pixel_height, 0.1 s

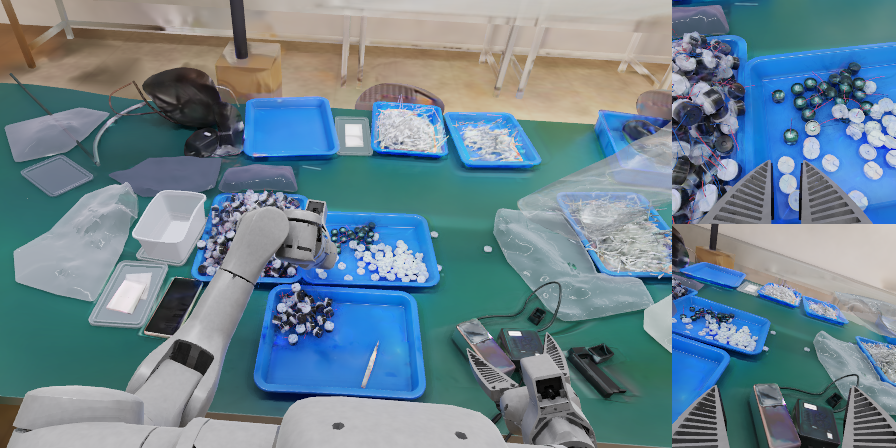R 317 669 453, 5 38 92, 96 -29 7, 119. L -8 800 781, 10 78 61, 99 0 -16, 26. Camera 852, 3 66 75, 100 -4 0

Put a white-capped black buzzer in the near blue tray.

R509349182500500500499 L320260046500500500498
